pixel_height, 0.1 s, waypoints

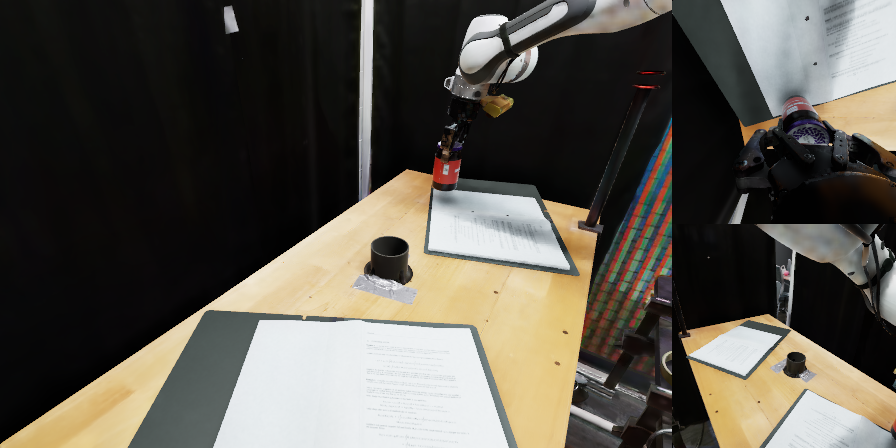R 318 336 966, -11 99 7, -60 -1 -80, 71. Camera 474, 0 50 87, 100 1 0

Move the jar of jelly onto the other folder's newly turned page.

R439156172501503499459
